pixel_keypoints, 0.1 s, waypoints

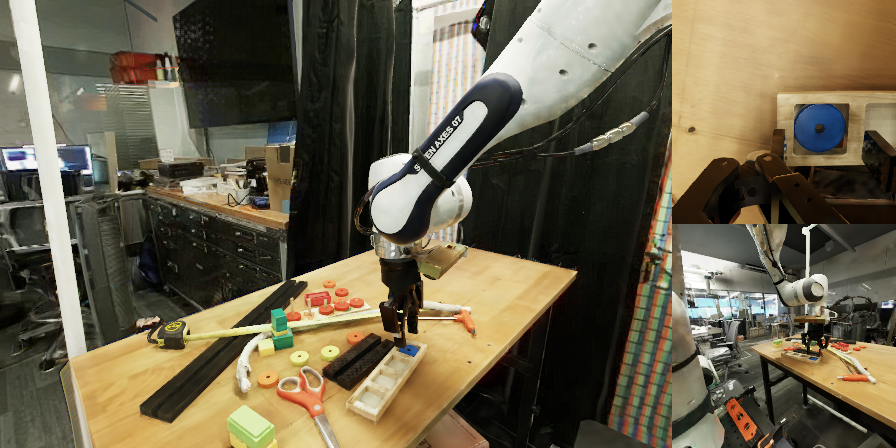R 138 218 672, 14 98 17, -59 22 -78, 50. Camera 423, -3 -97 -25

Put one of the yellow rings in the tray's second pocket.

R508546471519624483502645485
